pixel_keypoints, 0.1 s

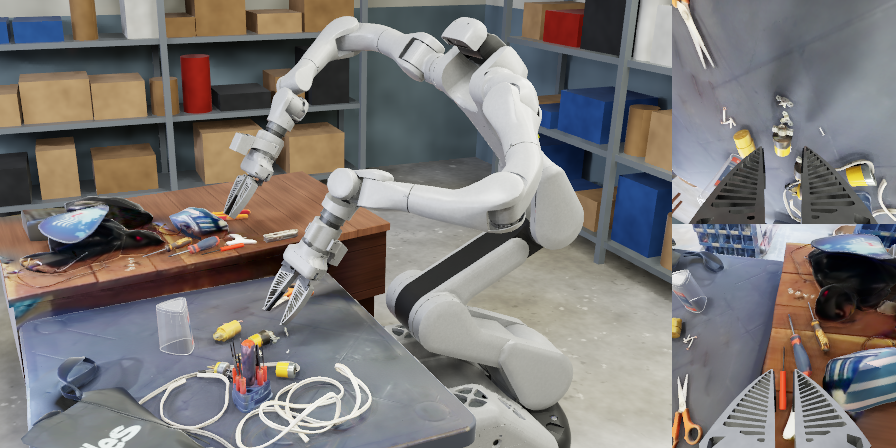R -287 -35 2081, -47 88 -2, -56 -28 78, 23. L -133 201 1732, -50 85 18, 66 51 -55, 49. Camera 864, 0 -94 -34

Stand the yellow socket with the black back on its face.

R417425500401486499393478502 L466567500451647500430619502
